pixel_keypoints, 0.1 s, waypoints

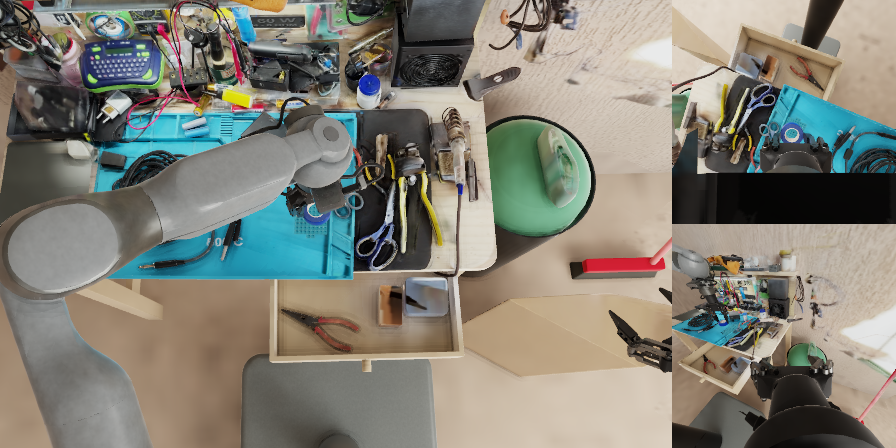R 464 120 866, -32 -56 77, 92 -38 10, 89. L -37 -27 1039, -1 28 96, -93 36 -11, 54. Camera 1074, 0 -28 -96

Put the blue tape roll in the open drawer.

L495483432487519442504508437
